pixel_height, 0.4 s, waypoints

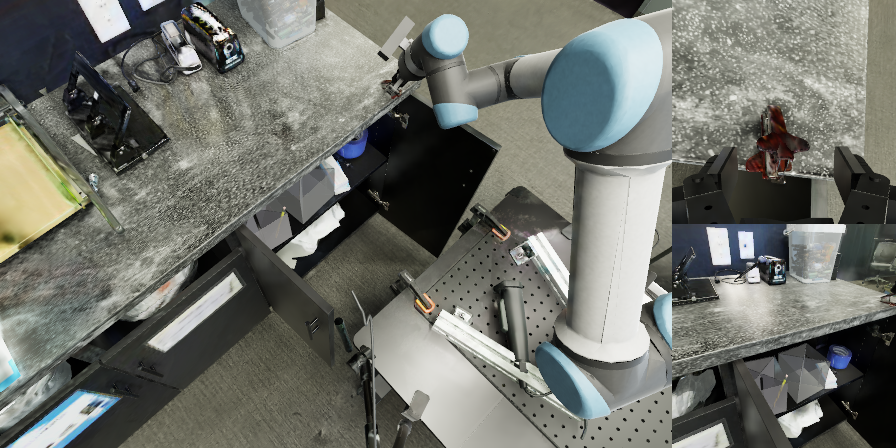R 156 778 789, -15 84 52, 60 -34 72, 56. Camera 1231, 0 89 45, 100 0 0

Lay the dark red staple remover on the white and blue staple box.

R396080426500501499501
